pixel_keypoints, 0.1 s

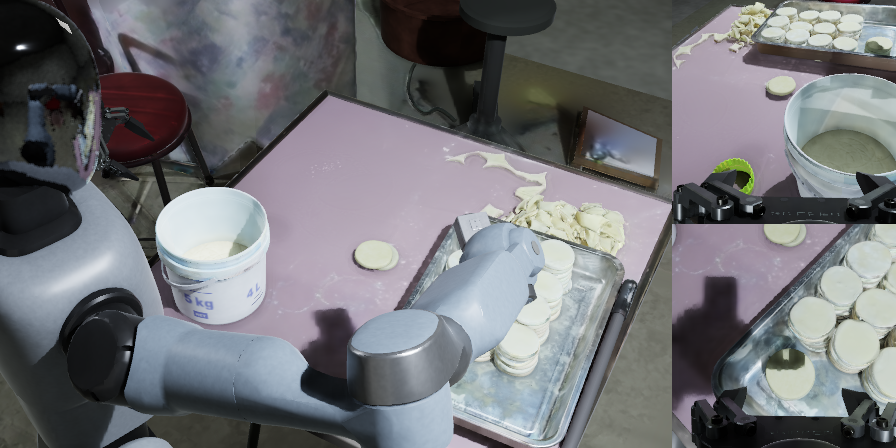R 177 157 1393, -10 38 92, 97 -16 17, 84. L -342 -115 1623, 76 50 40, -12 73 -67, 103. Camera 1243, 0 -74 -67

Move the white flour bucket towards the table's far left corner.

R632615500581659500646641500 L279388481302499476346434468
